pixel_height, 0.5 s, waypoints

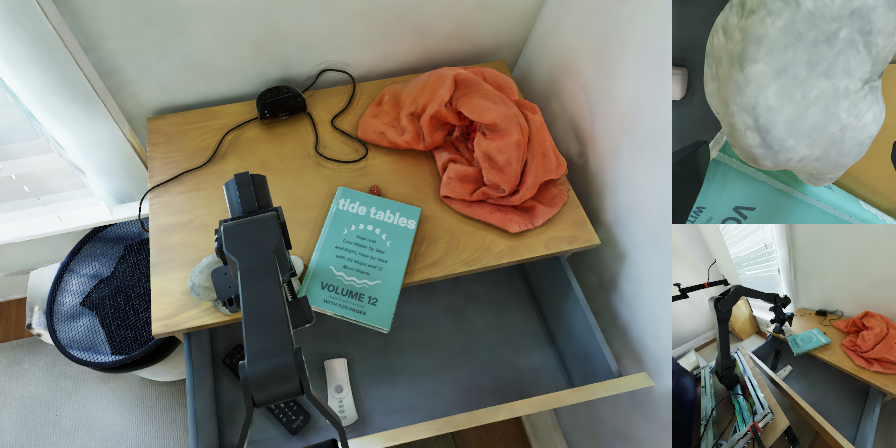R -89 692 265, 2 98 22, -35 -19 92, 86. Camera 753, 0 89 46, 100 0 0

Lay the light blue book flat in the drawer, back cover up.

R307267100567490494500
